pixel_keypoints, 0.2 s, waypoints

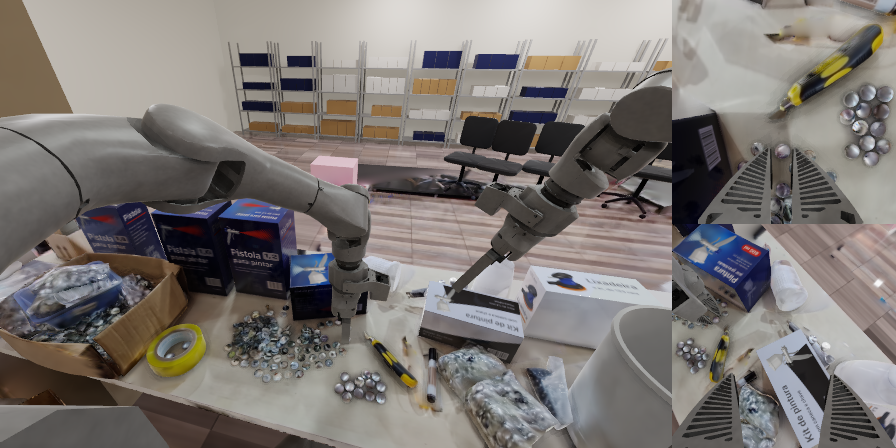R 312 115 621, -23 67 70, 76 -32 56, 119. L 26 290 714, -1 86 51, -8 50 -86, 27. Base. Camera 635, 1 -86 -51

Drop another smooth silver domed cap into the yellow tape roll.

R670527500620595501649557501 L511616503509678498510652507 B500500500
